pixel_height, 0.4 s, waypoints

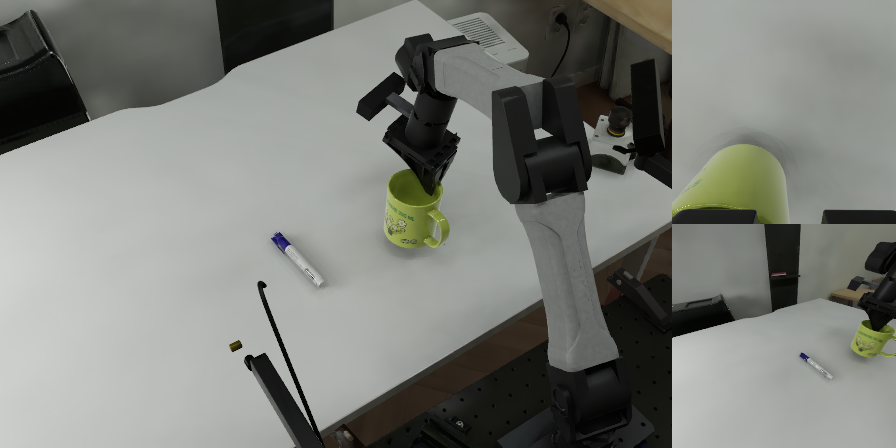R 152 889 912, -15 98 13, 62 -1 79, 6. Camera 994, 0 73 68, 100 0 0

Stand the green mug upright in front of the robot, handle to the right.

R424205099497435499494
